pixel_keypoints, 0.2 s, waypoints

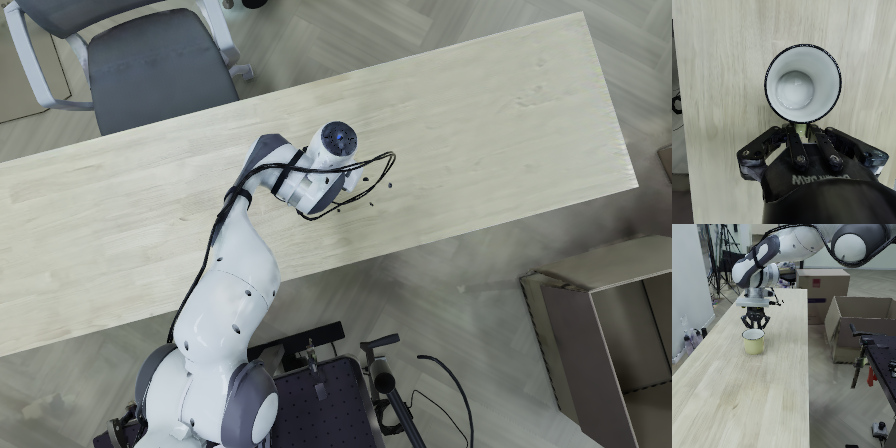R -64 -118 1053, -21 10 97, -29 -96 4, 17. Camera 1097, 0 -4 -100

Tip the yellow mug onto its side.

R470421451471440460469429459
